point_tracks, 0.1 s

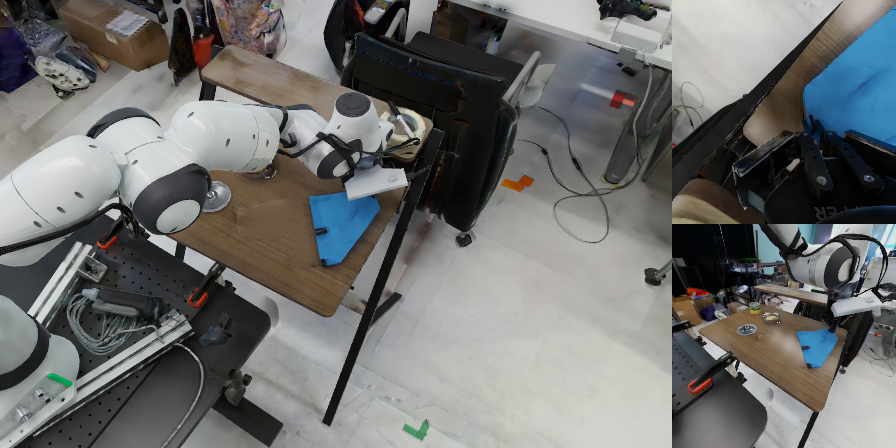R 89 -83 1368, 17 44 88, -96 27 5, 9. Camera 1135, 0 -55 -83
0: (365.9, 165.0, 1.262)
1: (377.3, 189.2, 1.367)
2: (366.2, 192.4, 1.369)

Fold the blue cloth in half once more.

0: (365.2, 164.6, 1.262)
1: (374.9, 189.3, 1.367)
2: (367.0, 191.4, 1.368)
